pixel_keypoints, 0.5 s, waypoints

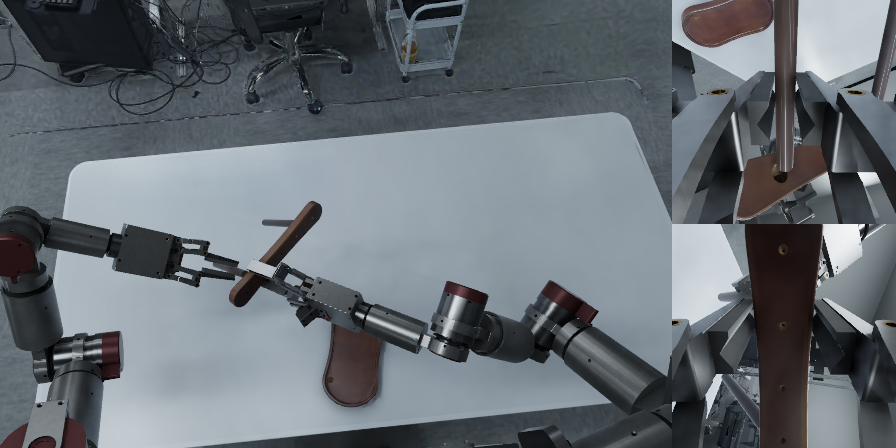R -135 90 894, -87 -28 41, -21 -55 -81, 40. L -207 87 960, 83 24 50, 22 -97 9, 14. Camera 1239, -2 -42 -91

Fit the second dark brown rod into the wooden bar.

R483609500427579482423571518 L334551491397562491395578492
